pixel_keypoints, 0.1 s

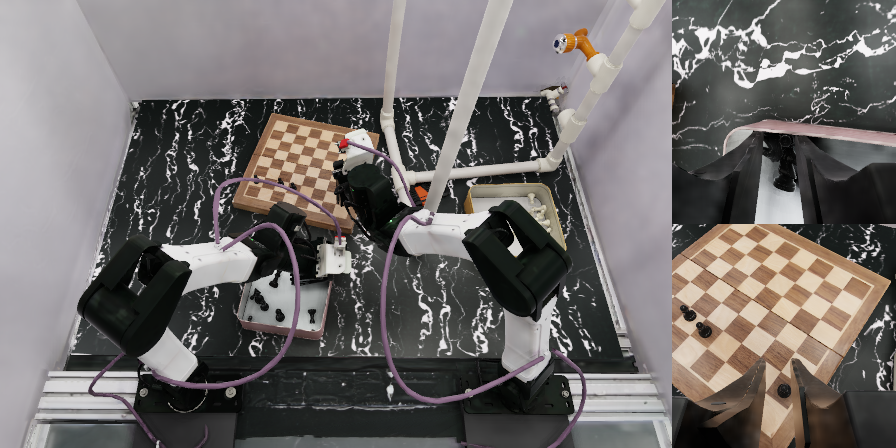R 16 -103 1031, -33 -63 70, 94 -31 16, 19. L -18 98 1021, 75 24 62, -7 96 -28, 24. Camera 969, -1 -51 -86

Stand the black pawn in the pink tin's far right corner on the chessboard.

L445555502490590501492555503
